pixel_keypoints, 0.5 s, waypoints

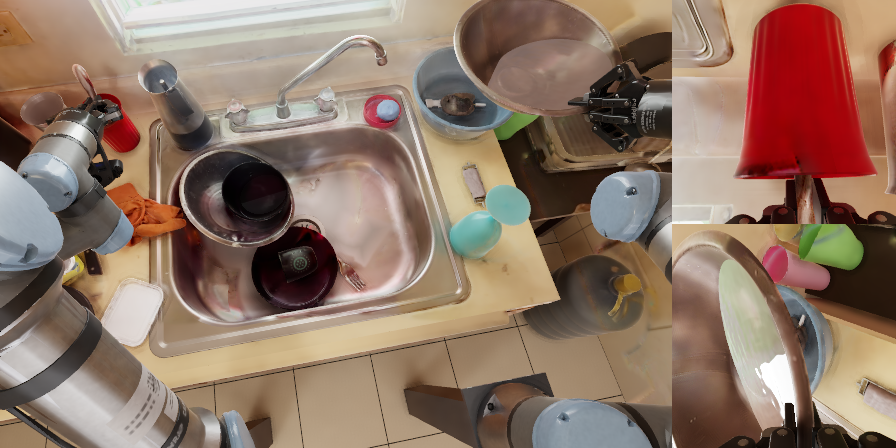R 393 -192 611, -32 -32 89, 32 85 42, 11. L -493 -247 773, -24 -63 74, -96 24 -11, 15. Camera 895, 0 -37 -93

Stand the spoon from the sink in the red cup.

R820329501740314504741332497 L244359494246323493273316495
